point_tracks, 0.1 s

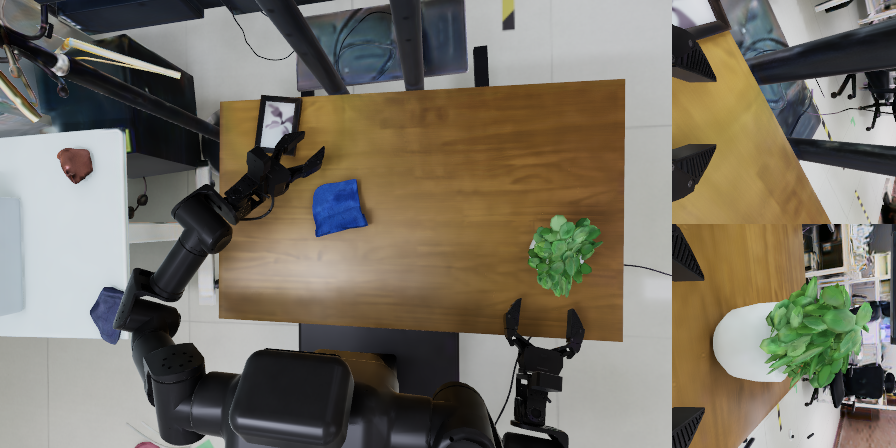R 486 170 1005, 24 -92 30, 96 18 -20, 108. L -61 -202 1090, 61 -63 48, 77 62 -17, 60. Camera 1126, -21 0 -98
0: (540.5, 349.6, 0.969)
1: (516.5, 291.5, 1.017)
2: (574.9, 303.2, 0.992)
10: (279.9, 170.7, 1.032)
11: (324.0, 153.0, 1.083)
12: (300.0, 134.4, 1.097)

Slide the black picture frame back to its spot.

0: (540.6, 349.6, 0.968)
1: (516.5, 291.5, 1.017)
2: (574.9, 303.2, 0.992)
10: (273.3, 147.9, 1.039)
11: (313.5, 125.9, 1.094)
12: (287.1, 112.6, 1.109)
